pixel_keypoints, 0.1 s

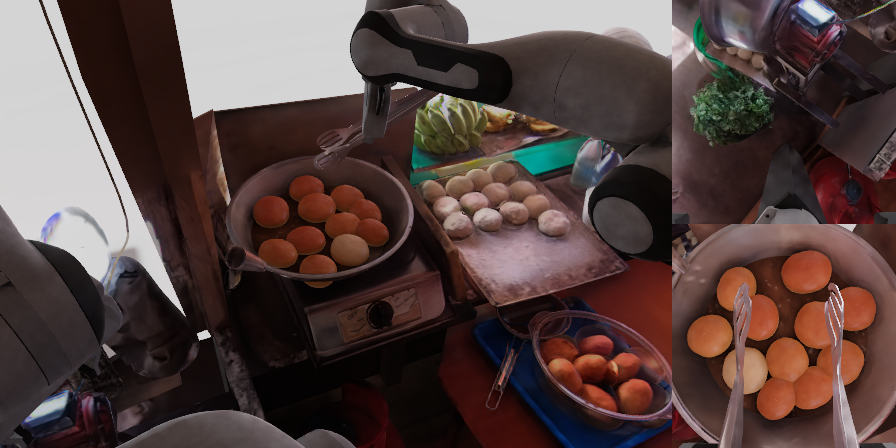R 60 -177 1047, -13 72 68, 7 -68 73, 55. L -307 195 640, 1 74 68, 50 -59 64, 78. Camera 983, 0 -74 -67

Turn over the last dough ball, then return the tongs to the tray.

R547262502534369503535337500 L182666500
